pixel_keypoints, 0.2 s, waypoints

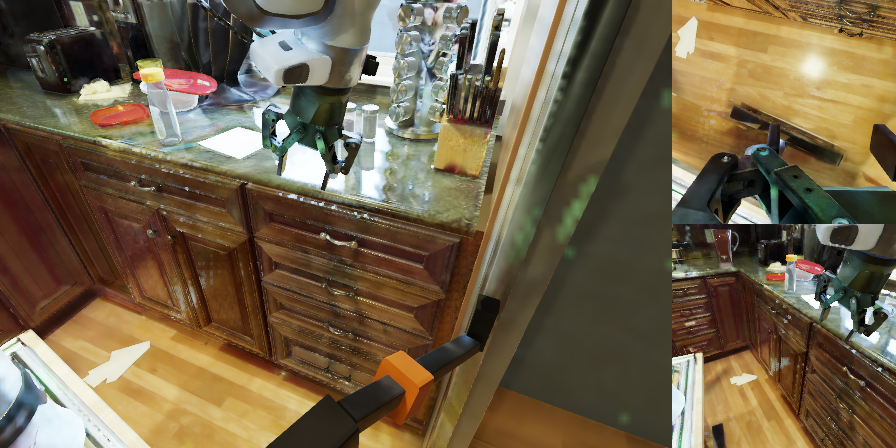R -51 -73 561, -22 67 71, 95 32 -1, 68. Camera 413, 0 -80 -60

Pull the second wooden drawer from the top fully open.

R481382541449446558488481542
